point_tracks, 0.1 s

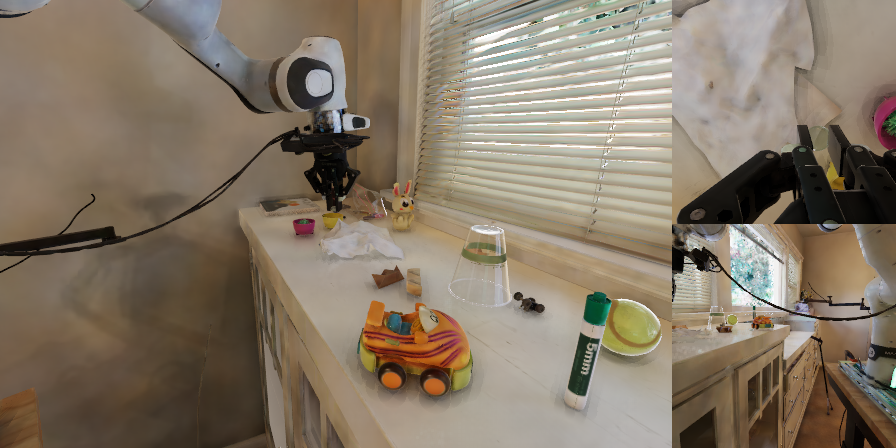R -4 -44 778, 7 92 40, -91 -10 40, 20. Camera 263, -1 -96 -28
0: (330.2, 154.7, 0.730)
1: (341.8, 206.0, 0.770)
2: (326.7, 204.6, 0.786)

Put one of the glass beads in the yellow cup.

0: (329.4, 148.2, 0.762)
1: (337.5, 197.6, 0.804)
2: (330.3, 197.0, 0.813)
